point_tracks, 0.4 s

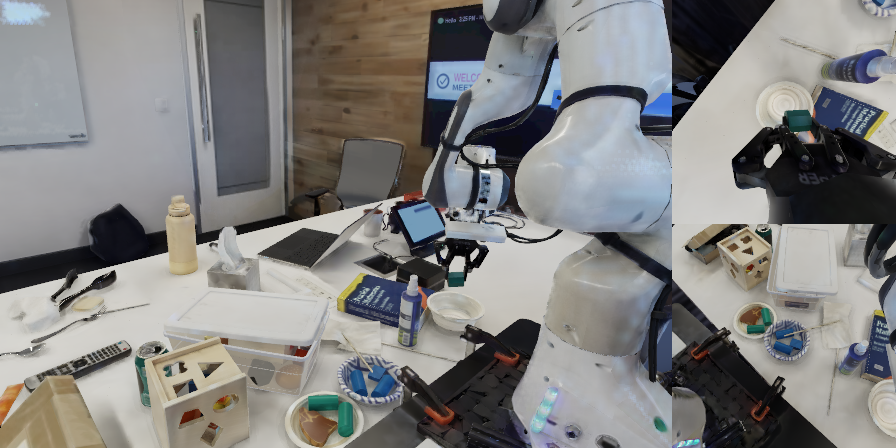R 317 137 1082, -5 93 36, -99 -9 10, 43. Camera 632, 3 -94 -33
0: (462.8, 234.1, 1.039)
1: (467.6, 277.0, 1.079)
2: (443.5, 274.6, 1.085)

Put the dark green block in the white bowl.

0: (459.5, 236.3, 1.070)
1: (456.7, 277.6, 1.110)
2: (448.1, 276.8, 1.112)
